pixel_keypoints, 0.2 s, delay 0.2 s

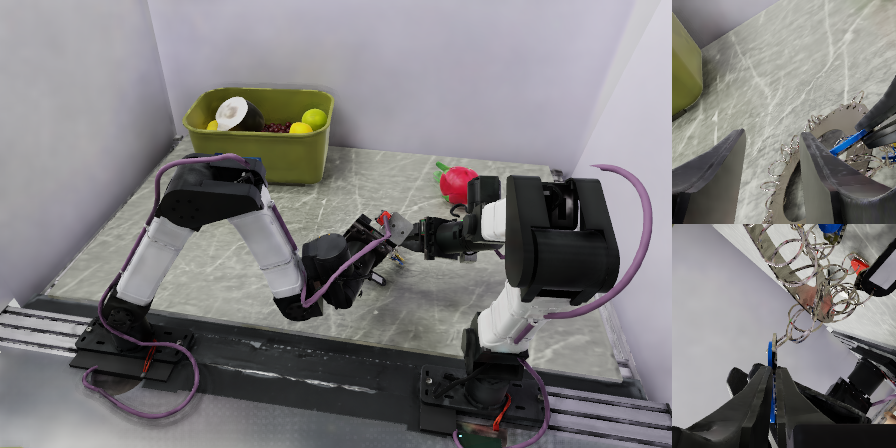R 122 33 909, -63 12 77, -3 98 -18, 3. L 64 11 898, 41 -64 65, 81 58 7, 31. Camera 705, 0 -78 -62

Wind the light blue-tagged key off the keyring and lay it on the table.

R611516500561518499561532500 L508574500544522500521497500
